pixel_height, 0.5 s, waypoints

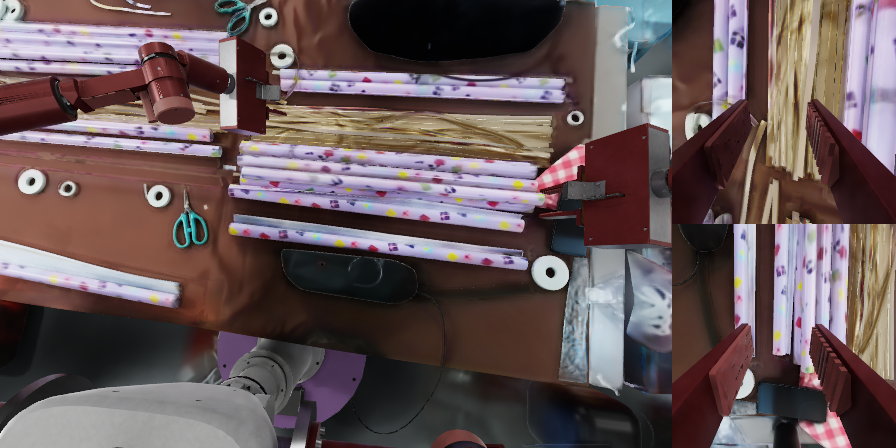R 345 597 121, -35 94 4, 11 0 99, 37. L -164 703 378, 41 89 22, -4 26 -97, 37. Base. Camera 820, -5 99 14, 100 5 0

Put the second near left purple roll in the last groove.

R550203223500500500501 L182094091482500501501 B500500500
